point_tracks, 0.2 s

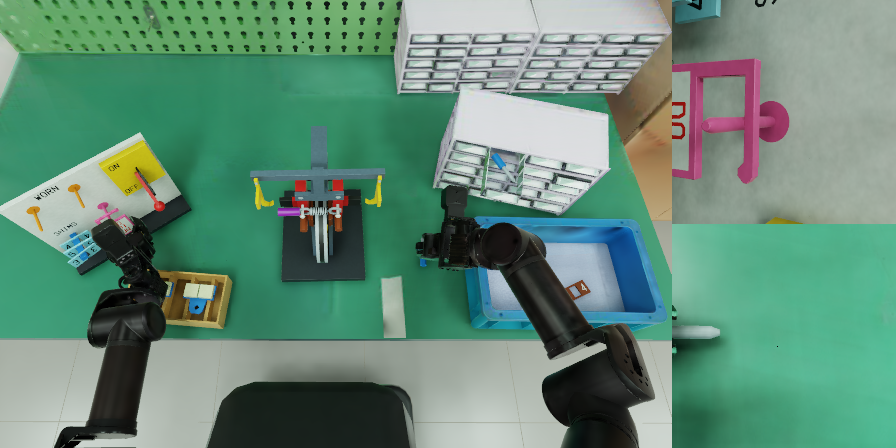R 216 68 1042, -16 14 98, 98 14 14, 14. L -507 13 1016, -55 -53 65, 80 -54 24, 56. Camera 990, 0 -43 -90
0: (444.8, 247.6, 0.925)
1: (417.8, 250.8, 1.040)
2: (431.2, 252.6, 1.045)
10: (135.2, 258.7, 0.939)
11: (137.3, 220.8, 1.025)
12: (107.8, 238.1, 1.007)

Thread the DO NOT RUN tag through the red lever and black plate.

0: (444.7, 247.6, 0.925)
1: (415.2, 250.4, 1.039)
2: (433.8, 252.9, 1.046)
10: (134.5, 258.1, 0.935)
11: (128.9, 224.8, 1.017)
12: (115.2, 232.8, 1.008)
